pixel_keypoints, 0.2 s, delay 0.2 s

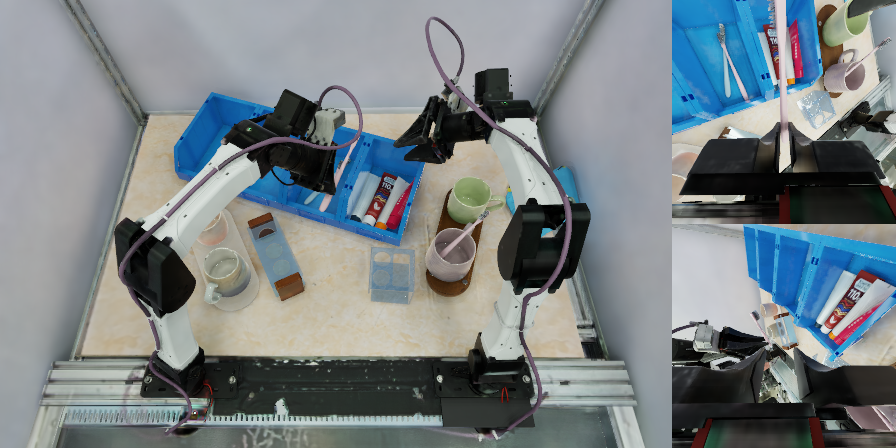R 145 -160 908, -78 -2 63, 55 45 70, 45. L -14 -77 900, 56 10 82, 77 31 -56, 12. Camera 964, -3 -49 -87

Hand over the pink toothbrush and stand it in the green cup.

R612374520551365499561394504 L458429506497448510490444503
